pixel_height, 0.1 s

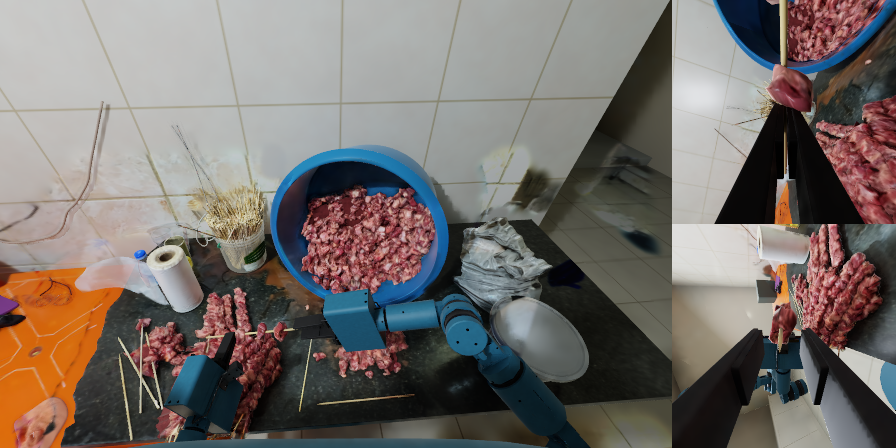R -62 541 324, -94 33 8, 33 94 -2, 29. L -228 600 332, 8 0 100, 34 94 -3, 2. Base. Camera 798, 0 63 77, 100 -1 0

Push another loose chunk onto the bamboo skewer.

R322329254497502490501 L230339199500500500498 B500500499
